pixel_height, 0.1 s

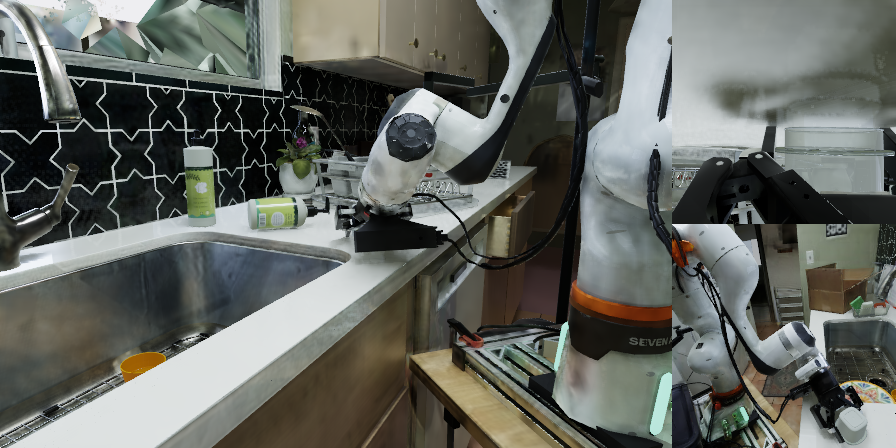R 61 201 909, -12 57 81, -99 1 -15, 74. Camera 459, 0 20 98, 100 0 0

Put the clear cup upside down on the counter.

R366236248500502500499
